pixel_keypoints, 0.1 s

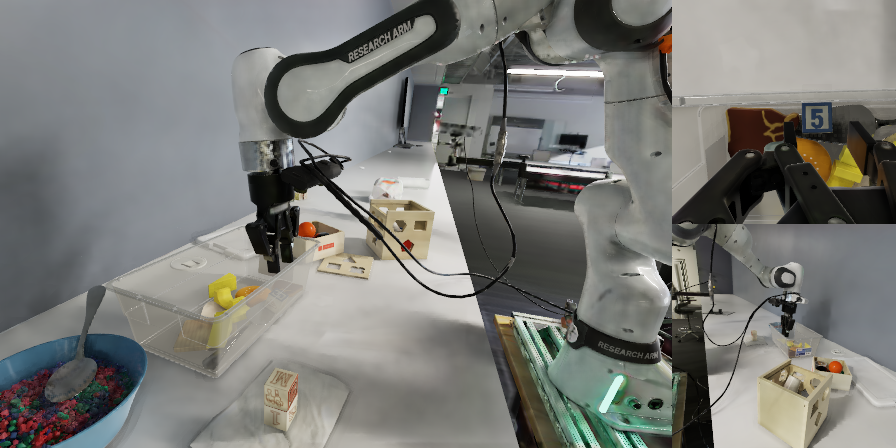R -102 69 597, 6 96 28, -37 28 -88, 42. Camera 354, 8 -95 -30

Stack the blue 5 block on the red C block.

R434464501448552492433570498
